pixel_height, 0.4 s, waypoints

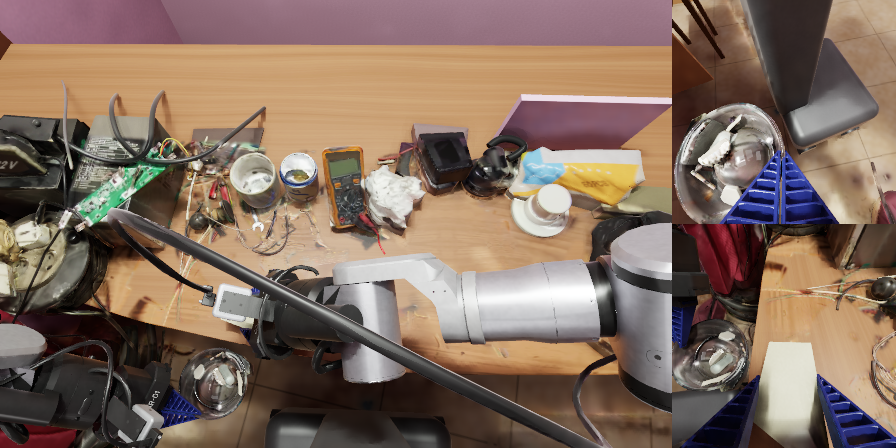R -162 654 75, -69 71 10, 14 1 99, 56. L -254 718 -83, 66 70 -25, -41 6 -91, 4. Camera 703, -3 95 32, 100 3 0

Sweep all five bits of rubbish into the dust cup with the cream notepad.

R263309048500500500489 L191417009502500499496
